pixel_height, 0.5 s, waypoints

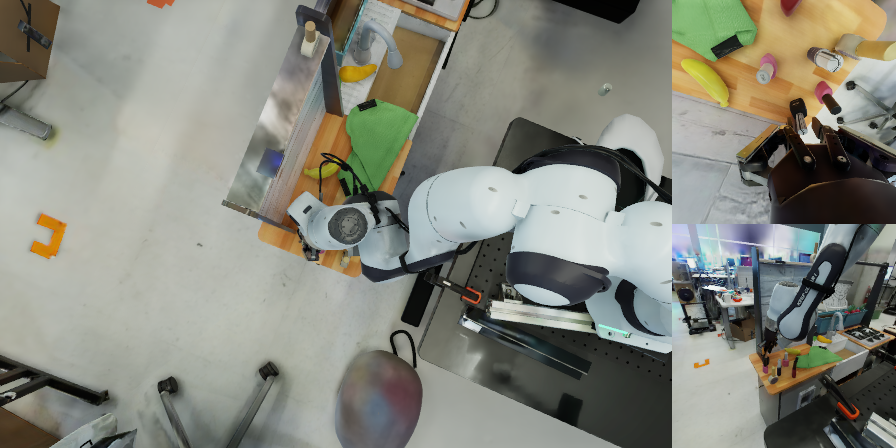R -79 1188 40, -30 95 0, 1 0 -100, 36. Camera 1259, 0 100 5, 100 0 0

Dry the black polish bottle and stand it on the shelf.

R303233067500501501499
